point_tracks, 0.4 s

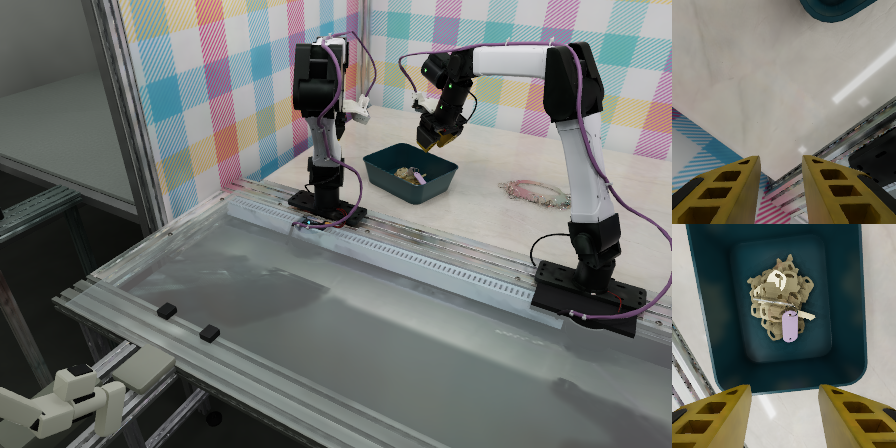R 245 -197 1237, -18 64 74, 82 -31 47, 44. L -14 -235 1318, -4 72 70, 17 69 -70, 27. Camera 661, 0 -84 -55
0: (449.8, 106.6, 1.148)
1: (423.5, 148.8, 1.222)
2: (442.2, 142.7, 1.253)
10: (332.1, 96.3, 1.235)
11: (332.2, 141.4, 1.302)
12: (329.3, 131.5, 1.335)

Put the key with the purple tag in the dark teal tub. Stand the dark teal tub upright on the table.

done
